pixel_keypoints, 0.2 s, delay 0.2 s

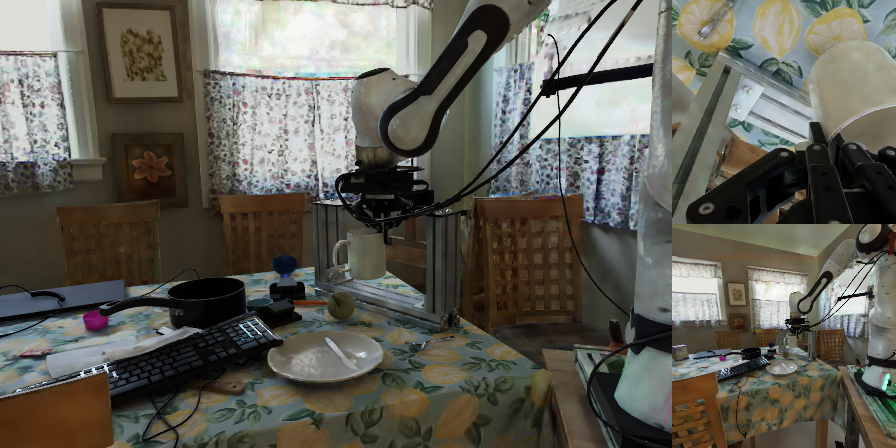R 104 29 995, 12 89 45, -97 0 25, 6. Camera 416, -3 -99 -17

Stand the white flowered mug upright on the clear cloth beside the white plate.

R555492496564567495556566496
